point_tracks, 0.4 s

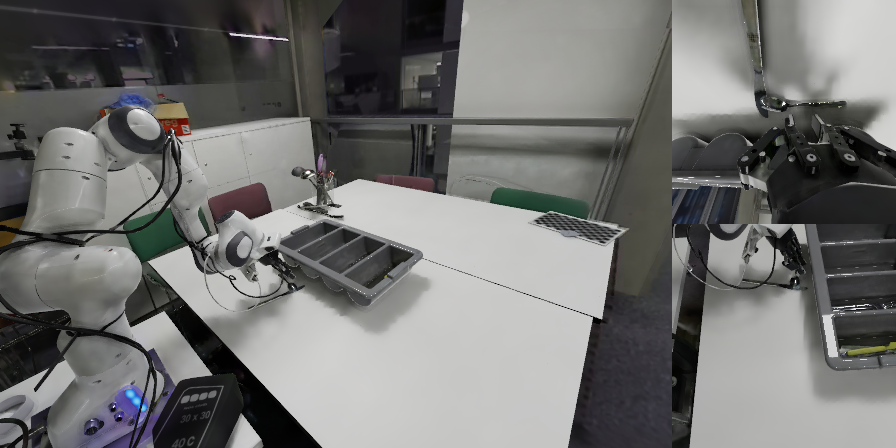R -175 191 1091, 49 63 61, -58 -28 76, 35. Camera 650, -7 -90 -42
0: (270.0, 256.7, 1.018)
1: (293.2, 277.3, 1.070)
2: (286.6, 271.3, 1.111)

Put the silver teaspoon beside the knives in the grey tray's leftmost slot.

0: (269.6, 256.4, 1.018)
1: (292.8, 277.2, 1.070)
2: (286.3, 271.0, 1.112)
